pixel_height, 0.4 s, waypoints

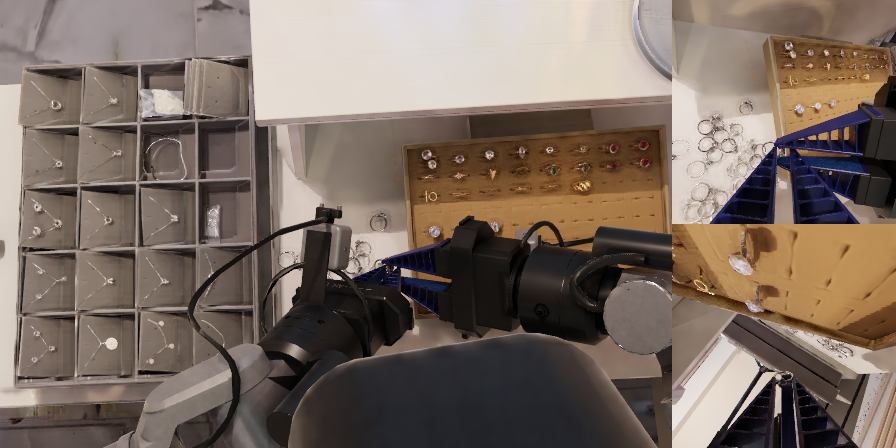R 61 1021 184, -79 55 27, 10 55 -83, 18. L 57 1020 181, 44 66 61, 89 -42 -18, 15. Camera 1113, 0 97 22, 100 0 0

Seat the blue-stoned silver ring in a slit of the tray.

R394270091500500500493 L384277101500500501498
